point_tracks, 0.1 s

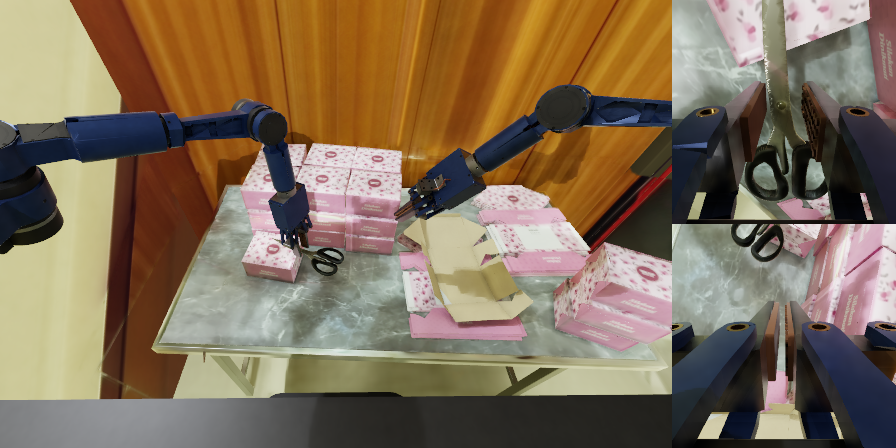R 150 -21 654, -55 45 70, -13 -88 46, 4. L -91 60 753, 8 71 69, 50 -63 59, 24. Base. Camera 720, 0 -68 -73
0: (446.0, 185.7, 0.570)
1: (403.8, 219.4, 0.649)
2: (401.3, 210.4, 0.660)
10: (292.0, 213.0, 0.669)
11: (305.5, 241.7, 0.766)
12: (295.8, 253.3, 0.740)
base: (0.000, 0.000, 0.000)

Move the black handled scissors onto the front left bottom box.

0: (446.0, 185.6, 0.570)
1: (403.7, 219.4, 0.648)
2: (401.2, 210.3, 0.660)
10: (287.5, 212.8, 0.673)
11: (299.2, 243.9, 0.763)
12: (294.3, 250.0, 0.749)
base: (0.000, 0.000, 0.001)
